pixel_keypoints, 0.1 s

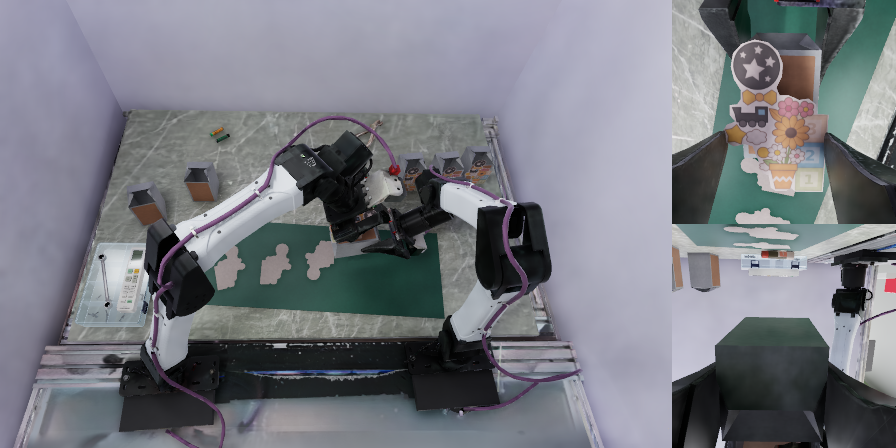R 65 30 931, -84 40 37, 21 86 -47, 63. L 30 -5 854, 47 31 83, 22 87 -45, 73. Camera 952, 6 -48 -87

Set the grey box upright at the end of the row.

R575488500525500497532541503 L492474523523530523514478519
